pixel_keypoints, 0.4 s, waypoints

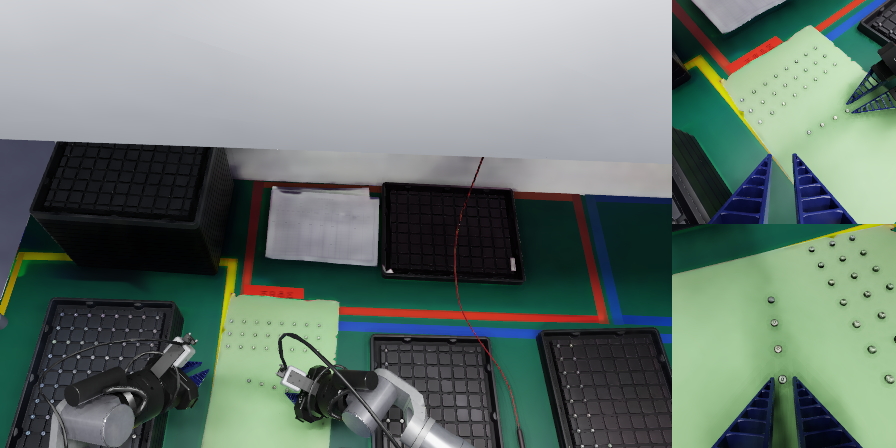R -106 381 1260, -68 13 72, 35 -81 47, 19. L -278 299 1139, 45 -10 89, 75 59 -31, 20. Camera 1302, 2 -50 -87

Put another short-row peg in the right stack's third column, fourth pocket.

R489755505451758506456738503 L325746500373723501362707499
